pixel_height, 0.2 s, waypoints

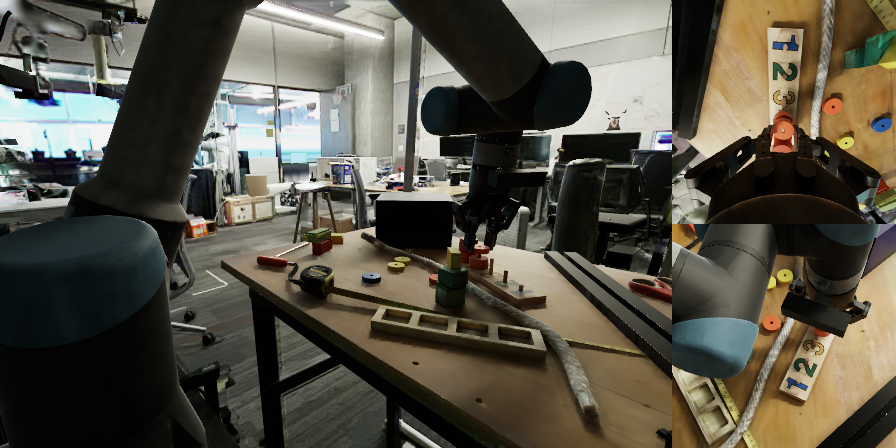R 282 182 658, -3 99 15, -98 0 -20, 33. Camera 250, 0 21 98, 100 2 0

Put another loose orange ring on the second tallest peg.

R479246058500500500467
